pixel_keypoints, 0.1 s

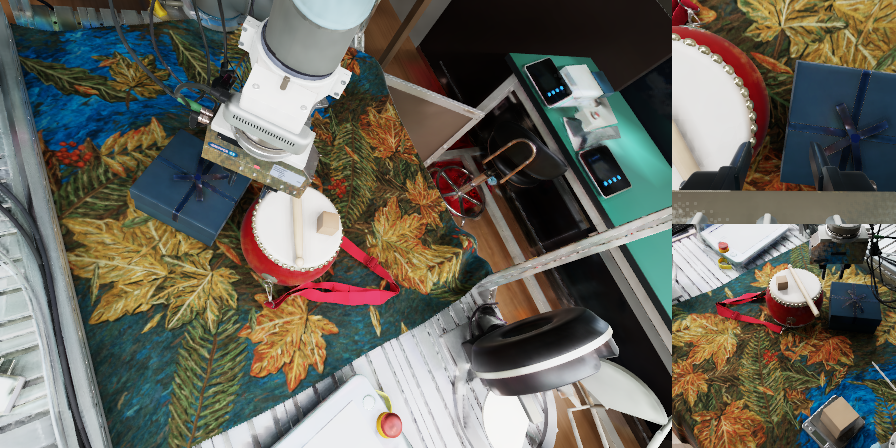R -141 -60 584, -39 39 83, -89 -38 -25, 44. Camera 668, 40 -39 -83

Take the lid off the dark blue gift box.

R373343529385428521346397527
